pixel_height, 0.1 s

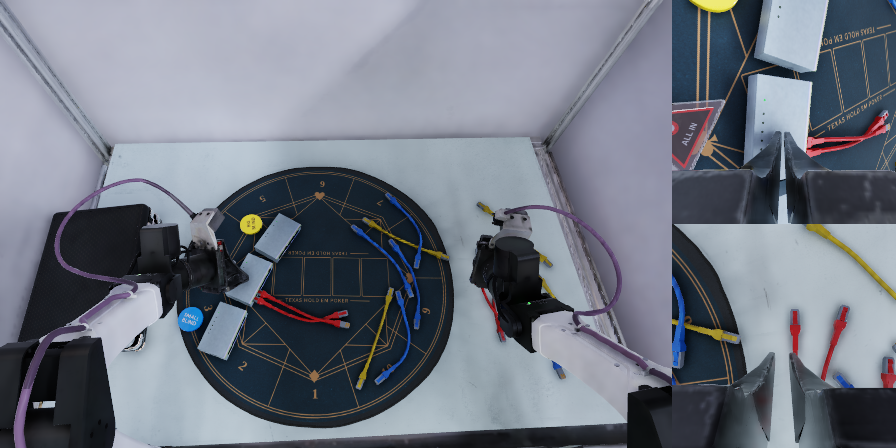R 316 774 331, 10 60 80, 99 0 -13, 12. L -178 792 302, 56 65 51, 82 -50 -27, 0. Camera 837, 2 88 47, 100 -2 0

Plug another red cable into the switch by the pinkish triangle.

R482264050501502499499 L241288023488498504500
